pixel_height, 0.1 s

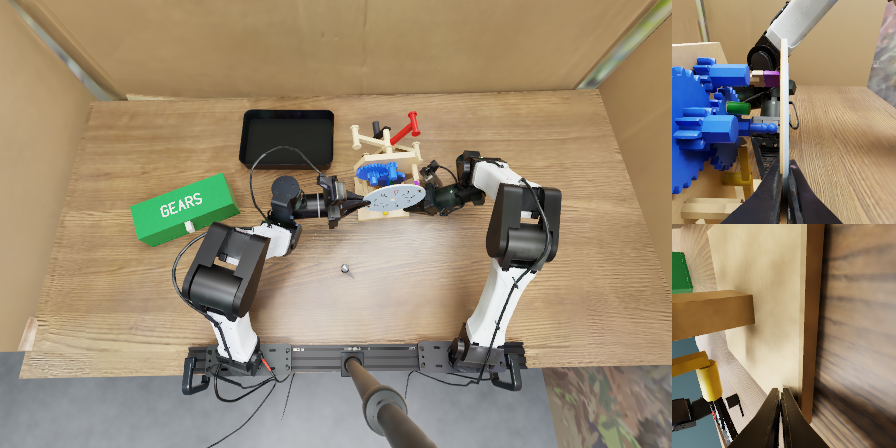R 183 870 347, -81 58 -4, 58 81 4, 0. L 58 729 308, 100 1 9, 9 0 -100, 4. Camera 893, -1 94 33, 100 1 0

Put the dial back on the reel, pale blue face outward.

R407216000494496491501 L365201164500499500496
